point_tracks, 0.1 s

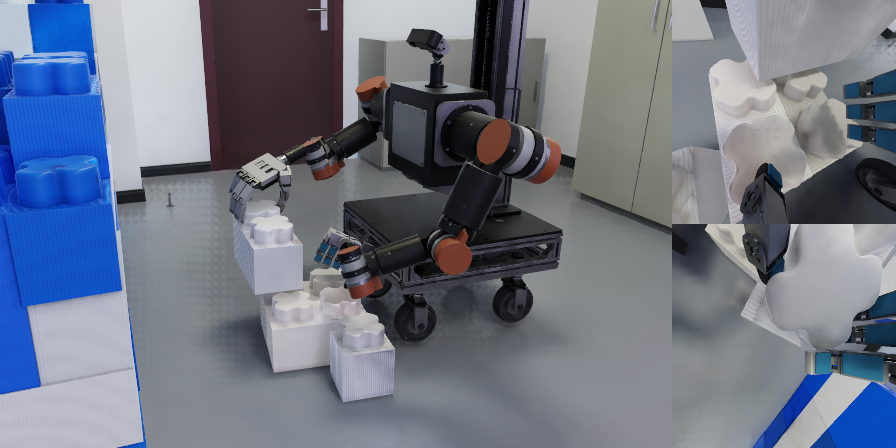R -241 -44 1955, -7 79 61, 97 -8 21, 66, tips -99 -42 147, -133 -160 144, -99 -168 142, -35 -122 112. L 11 166 1869, -38 90 19, -49 -37 79, 119, tips -103 43 145, -143 184 138, -113 199 137, -81 210 137. Camera 1041, 0 -94 -34
0: (262.7, 180.4, 1.881)
1: (249.9, 211.6, 1.945)
2: (275.9, 209.6, 1.964)
3: (-0.099, -0.042, 0.147)
4: (-0.133, -0.160, 0.144)
5: (-0.099, -0.168, 0.142)
6: (-0.035, -0.122, 0.112)
10: (354.4, 242.5, 1.847)
11: (329.0, 267.2, 1.924)
12: (350.9, 286.7, 1.815)
13: (-0.103, 0.043, 0.145)
14: (-0.143, 0.184, 0.138)
15: (-0.113, 0.199, 0.137)
16: (-0.081, 0.210, 0.137)

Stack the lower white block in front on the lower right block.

0: (251.9, 176.8, 1.914)
1: (240.8, 207.7, 1.978)
2: (263.5, 205.7, 1.997)
4: (-0.133, -0.159, 0.144)
5: (-0.100, -0.168, 0.142)
10: (354.9, 241.8, 1.836)
11: (328.8, 266.2, 1.912)
12: (350.6, 286.1, 1.804)
13: (-0.103, 0.044, 0.145)
15: (-0.113, 0.199, 0.138)
